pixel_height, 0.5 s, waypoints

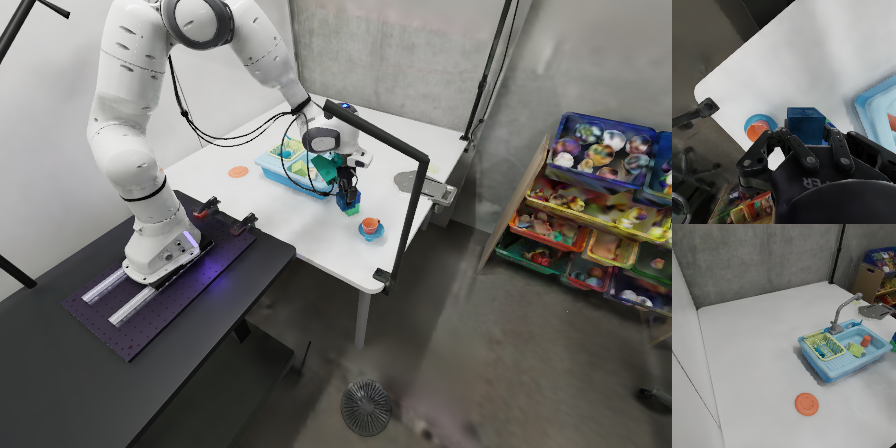R 29 703 826, 1 100 2, -41 -1 91, 55. Camera 848, 0 71 70, 100 1 0

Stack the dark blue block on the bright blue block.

R351181172498492502461
